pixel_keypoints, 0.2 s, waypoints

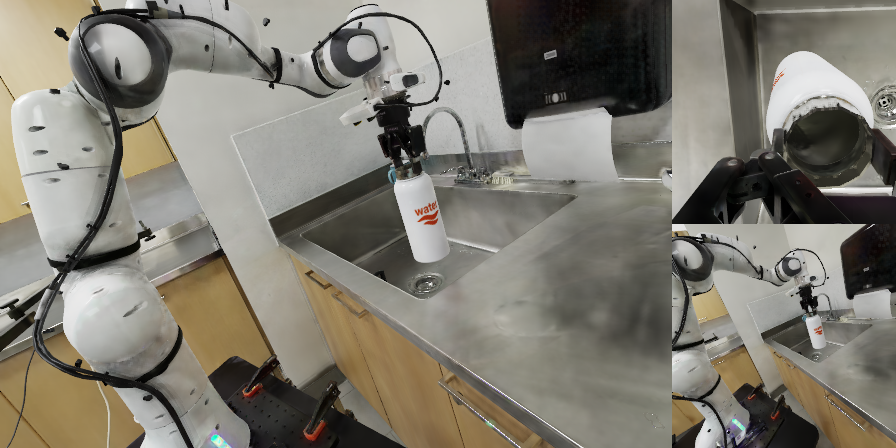R 171 -127 771, 33 90 28, -40 -13 91, 63. Camera 659, -33 -89 -31

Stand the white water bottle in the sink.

R565371534584443563573441513
